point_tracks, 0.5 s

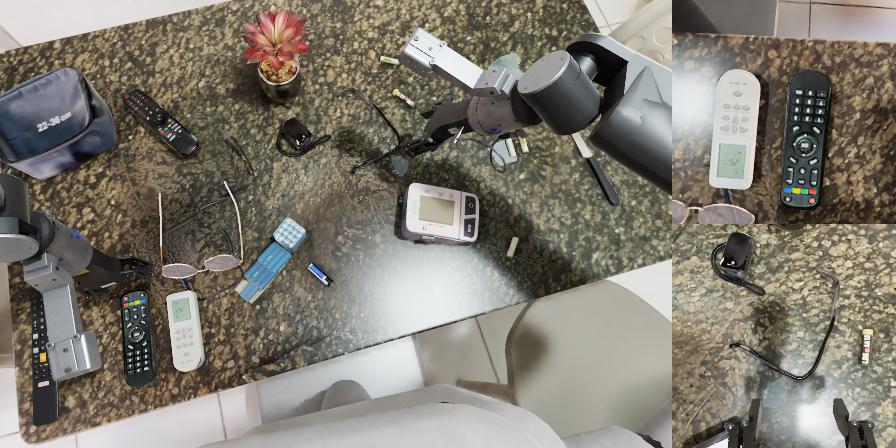R 135 -154 706, -42 -3 90, 55 -81 23, 62. L -329 94 672, 3 37 93, -95 31 -9, 62. Camera 748, 0 -27 -96
0: (470.2, 115.3, 0.598)
1: (405.9, 149.1, 0.697)
2: (430.8, 111.5, 0.716)
10: (80.0, 261.7, 0.560)
11: (98.8, 292.6, 0.668)
12: (150.7, 275.6, 0.675)

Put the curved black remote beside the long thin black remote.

0: (470.2, 115.1, 0.598)
1: (406.0, 148.9, 0.697)
2: (430.9, 111.3, 0.716)
10: (96.2, 173.4, 0.592)
11: (111.8, 213.3, 0.702)
12: (157.5, 188.6, 0.713)
